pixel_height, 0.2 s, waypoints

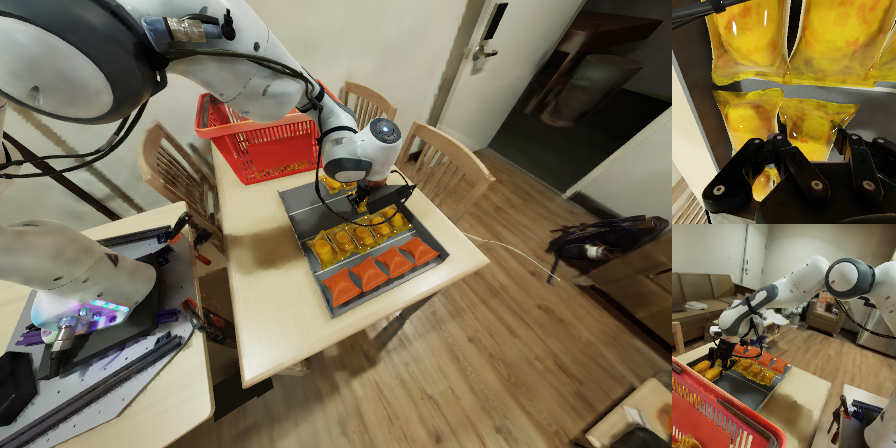R 96 540 510, -1 95 31, -88 14 -46, 52. Camera 575, 0 80 61, 100 1 0

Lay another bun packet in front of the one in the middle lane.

R362202037500500500510
